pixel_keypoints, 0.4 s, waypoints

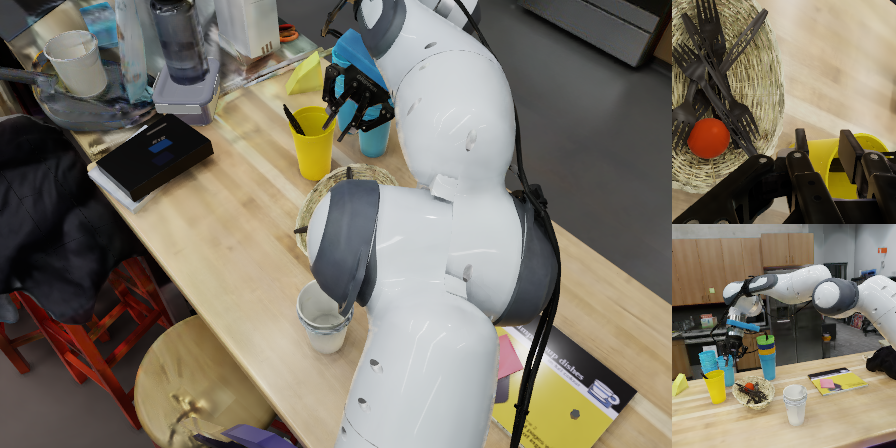R 0 -161 956, -51 66 55, -79 -61 0, 29. Camera 813, -1 -62 -78

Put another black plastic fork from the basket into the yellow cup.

R539288505533387517509381508
